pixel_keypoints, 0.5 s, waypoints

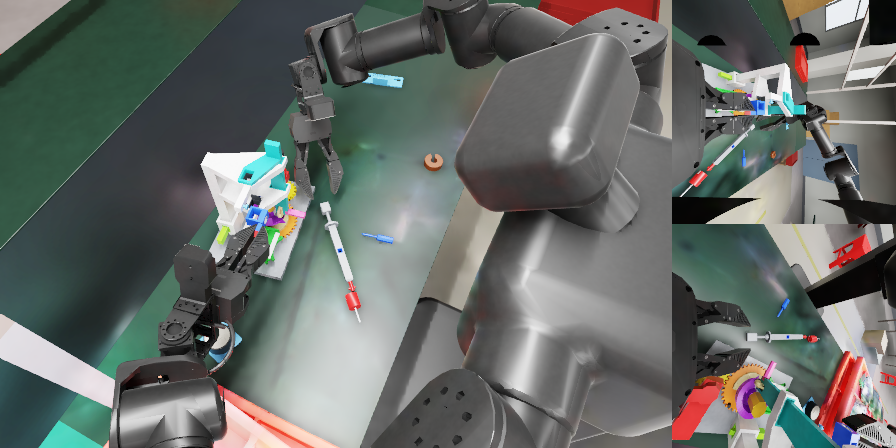R -31 -73 1024, 16 90 40, -96 24 -16, 45. L -137 20 808, 25 -58 77, 96 24 -13, 8. Camera 886, 0 -52 -85

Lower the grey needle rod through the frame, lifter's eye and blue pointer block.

R477389510503461509472472508 L392587500427519501416515500
